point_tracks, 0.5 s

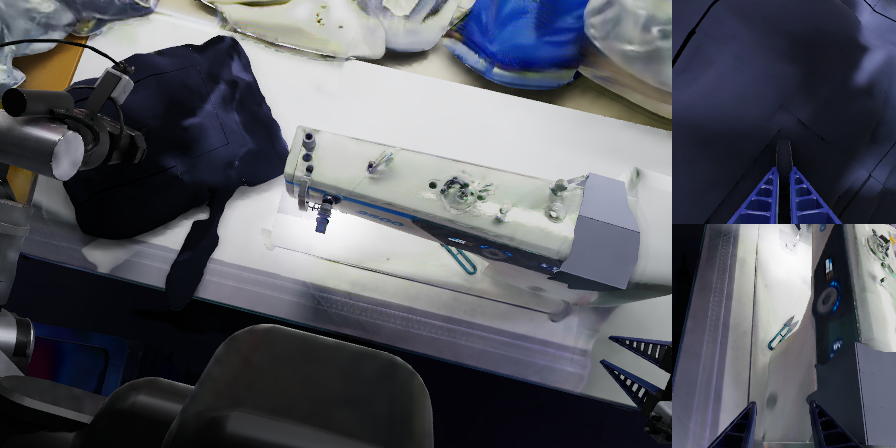R 369 172 806, -64 -35 69, 20 -94 -29, 35. L -342 -150 1041, 22 -21 95, 89 44 -11, 10. Camera 1070, 1 -26 -96
0: (706.8, 402.1, 0.723)
1: (604.9, 370.5, 0.814)
2: (618.5, 334.5, 0.798)
10: (96.6, 142.7, 0.926)
11: (145.4, 141.0, 1.039)
12: (130.8, 133.7, 1.043)

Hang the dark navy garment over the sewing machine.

0: (706.8, 402.0, 0.723)
1: (604.8, 370.6, 0.814)
2: (618.4, 334.4, 0.798)
10: (66.8, 114.4, 0.825)
11: (121.8, 114.9, 0.939)
12: (110.9, 109.5, 0.941)
